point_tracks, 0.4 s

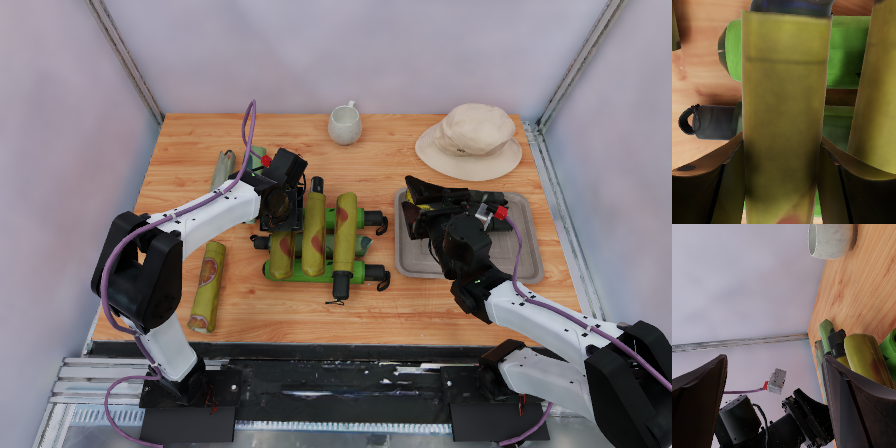R 155 -62 786, -15 -78 61, 4 61 79, 70. L -121 8 907, 1 10 100, 100 -1 -1, 43. Camera 859, -2 -51 -86
0: (428.6, 240.8, 0.713)
1: (414.0, 178.4, 0.751)
2: (409.1, 207.9, 0.821)
10: (276.6, 222.2, 0.788)
11: (298.4, 227.3, 0.907)
12: (271.7, 227.4, 0.908)

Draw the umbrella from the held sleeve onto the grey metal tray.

0: (428.5, 240.8, 0.713)
1: (414.1, 178.2, 0.750)
2: (409.1, 208.0, 0.822)
10: (269.0, 212.2, 0.737)
11: (288.3, 223.6, 0.854)
12: (268.6, 222.8, 0.855)
